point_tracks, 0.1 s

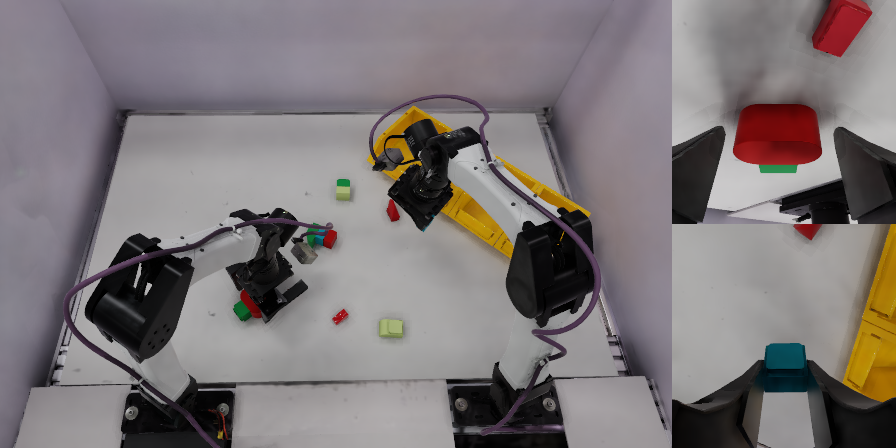R 181 -13 972, -14 34 93, 64 -69 35, 31. L -167 159 984, -1 51 86, 66 65 -38, 90. Camera 952, 1 -51 -86
0: (444.4, 194.3, 0.860)
1: (416.7, 226.0, 0.963)
2: (431.0, 209.2, 0.981)
10: (247.3, 276.0, 0.881)
11: (272.0, 319.2, 0.964)
12: (240.4, 281.9, 1.005)

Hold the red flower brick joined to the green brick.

0: (492.0, 189.2, 0.836)
1: (464.4, 211.3, 0.949)
2: (470.2, 204.3, 0.954)
10: (247.1, 275.8, 0.878)
11: (271.3, 318.9, 0.961)
12: (240.0, 281.0, 1.002)
